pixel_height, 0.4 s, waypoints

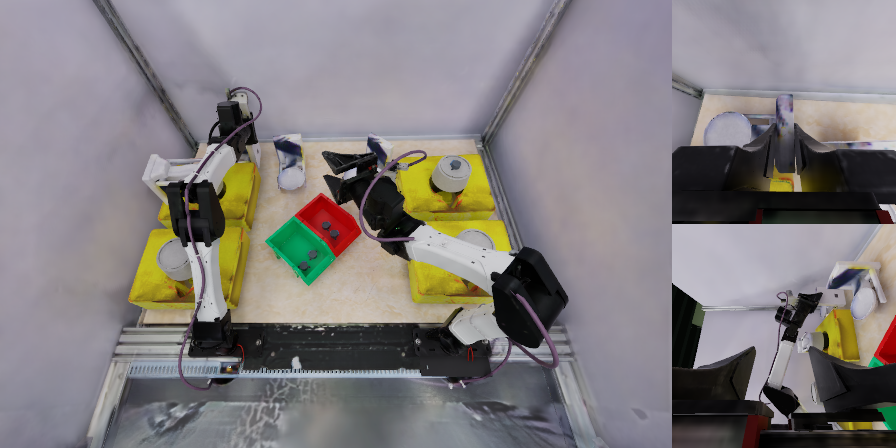R -33 546 472, -43 -1 90, -2 100 0, 81. L -327 717 775, -7 45 89, 100 4 6, 24. Camera 857, -3 87 49, 100 3 0

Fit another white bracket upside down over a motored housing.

R329167309500500500501 L242104277513504494476
